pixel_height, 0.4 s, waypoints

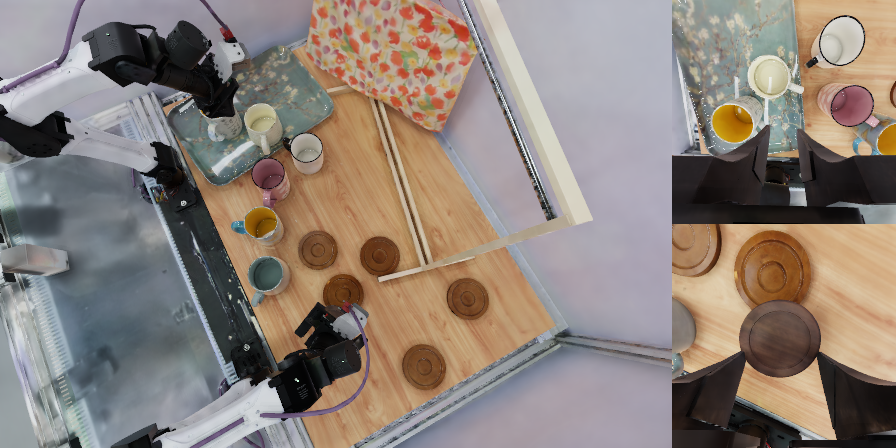R -12 847 -66, 25 84 49, 80 10 -59, 86. L -244 688 445, 51 81 28, 47 1 -88, 35. Camera 931, 0 97 23, 100 0 0

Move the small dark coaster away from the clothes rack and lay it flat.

R321360049497492489459 L229105243500500500499
